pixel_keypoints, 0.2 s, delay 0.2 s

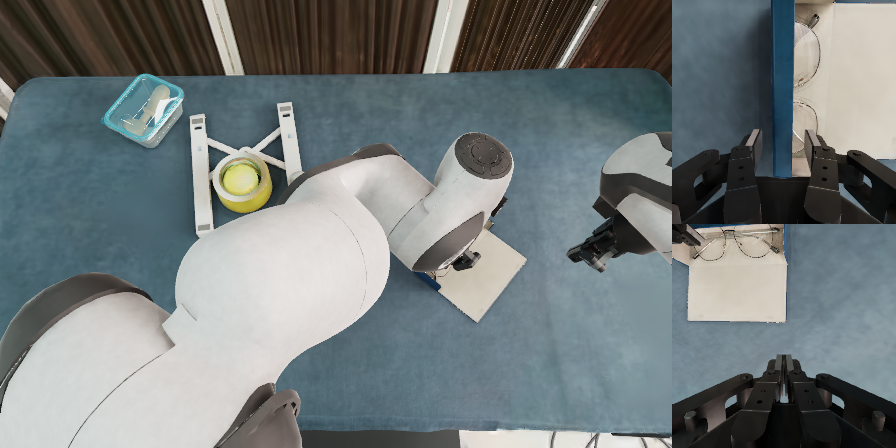R 399 47 813, -27 35 90, 64 -63 44, 1. L 173 51 873, 1 40 92, 75 61 -27, 39. Camera 867, -1 -40 -91

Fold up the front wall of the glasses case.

R804505500741545502746536500 L610505497611563496582529498
